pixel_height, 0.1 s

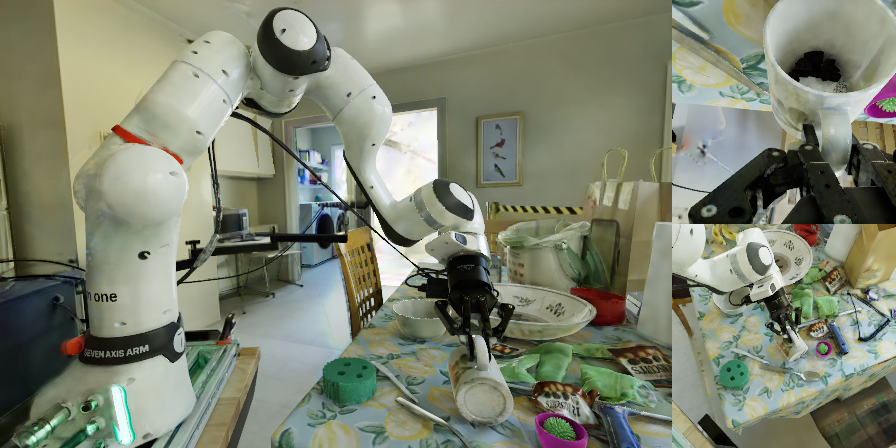R 222 257 508, -16 68 -71, 98 2 -20, 17. Camera 355, 0 8 100, 100 4 0

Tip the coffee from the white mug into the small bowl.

R487354098494499499483
